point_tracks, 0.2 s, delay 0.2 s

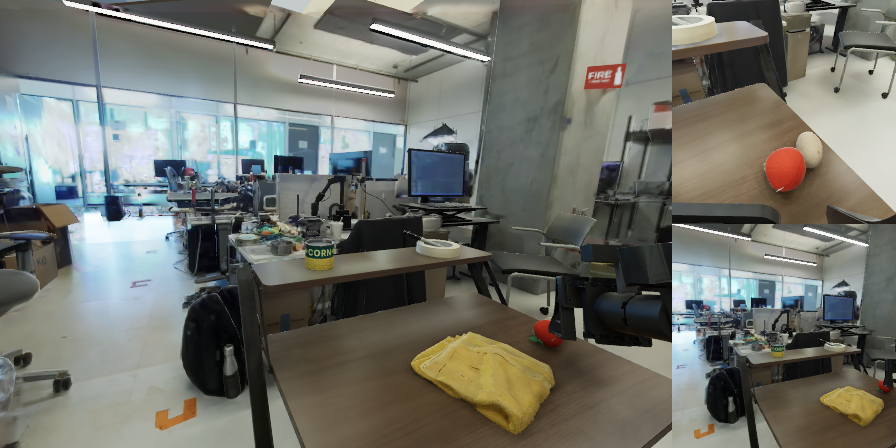R 431 193 531, 10 19 98, 99 4 -11, 73. Camera 342, 3 -98 -18
0: (635.4, 346.3, 0.413)
1: (548.1, 329.5, 0.536)
2: (604.1, 333.8, 0.525)

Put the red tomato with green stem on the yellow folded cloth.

0: (586.1, 349.0, 0.469)
1: (529.3, 327.7, 0.597)
2: (584.9, 337.1, 0.567)
